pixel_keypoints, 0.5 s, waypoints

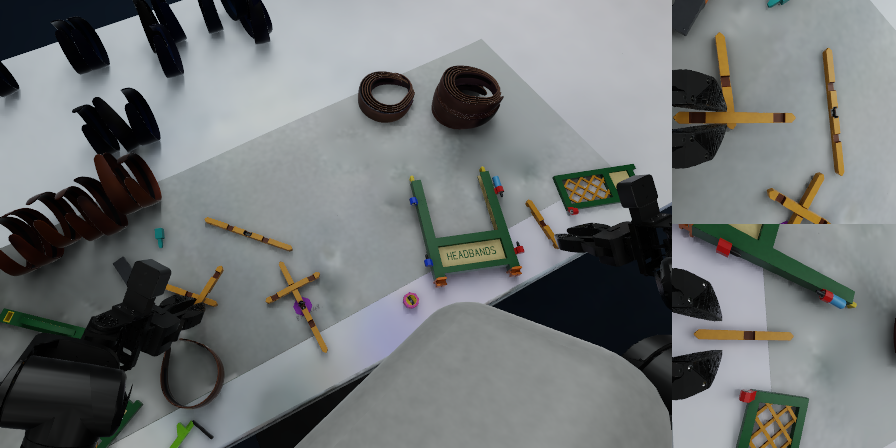R 500 23 879, -21 -10 97, 91 -38 16, 30. L -279 161 804, 23 -8 97, 89 42 -17, 11. Camera 872, 0 -38 -93

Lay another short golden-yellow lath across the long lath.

R775527500717523499737508501 L410664502449655492444641493
